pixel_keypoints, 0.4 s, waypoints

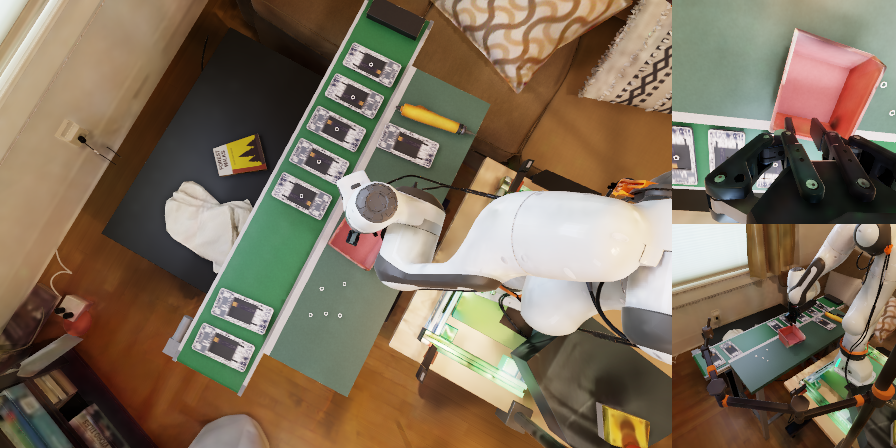R 57 -7 1006, -3 9 100, -38 92 -10, 27. Camera 1407, 0 -10 -100

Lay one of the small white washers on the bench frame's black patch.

R492582499497565499488594498
